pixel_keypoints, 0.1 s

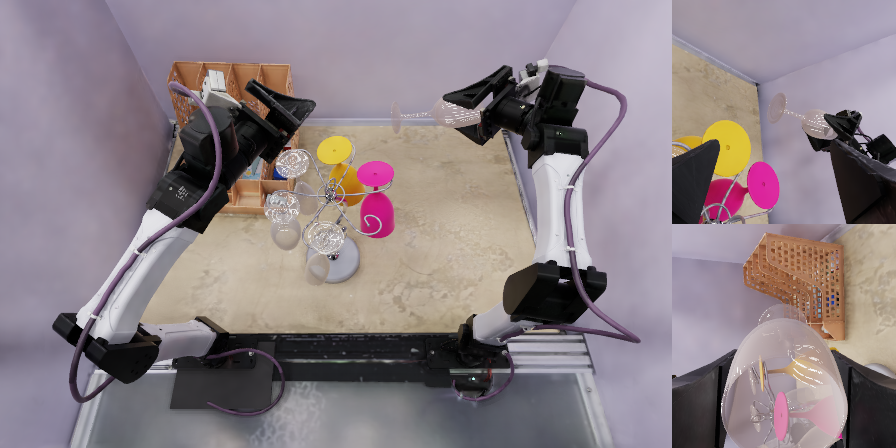R 246 -238 765, -58 -52 63, 40 49 77, 69. L -74 -191 669, 42 -73 54, 50 -31 -81, 88. Camera 951, 0 -49 -87

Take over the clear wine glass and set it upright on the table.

R678369554630343606640363549 L423411525480347553440375528
